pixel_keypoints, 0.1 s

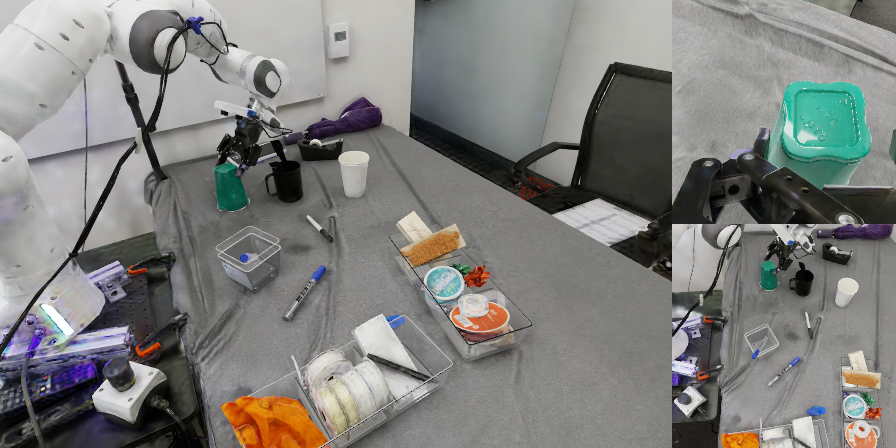R -311 -147 1152, -43 90 -5, -76 -33 56, 84. Camera 610, -6 -82 -57

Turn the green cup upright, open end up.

R409370491402434492380420493
